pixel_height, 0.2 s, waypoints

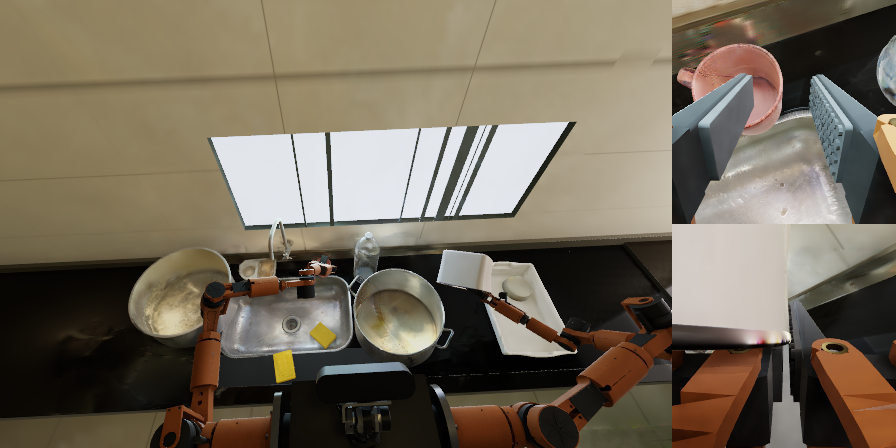R 503 1048 554, -65 20 73, 62 70 36, 3. L -61 1162 735, 19 79 58, 95 0 -32, 35. Camera 1269, -2 76 65, 100 2 0

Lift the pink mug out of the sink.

R484292204504509482497 L328265111500501500502
